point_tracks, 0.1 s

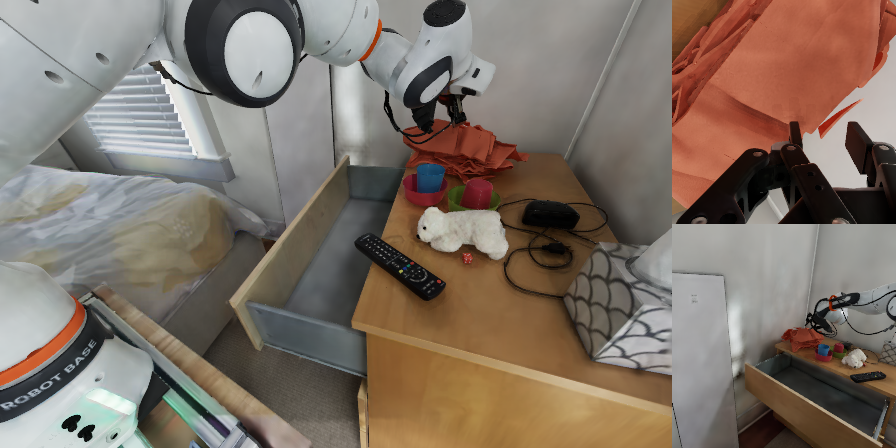R 336 -304 771, 43 19 88, -19 -94 29, 40. Camera 421, -9 -80 -60
0: (451.6, 91.2, 0.665)
1: (457.3, 126.1, 0.762)
2: (450.6, 108.8, 0.780)

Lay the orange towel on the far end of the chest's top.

0: (447.7, 72.4, 0.624)
1: (456.7, 119.4, 0.712)
2: (440.3, 93.2, 0.749)
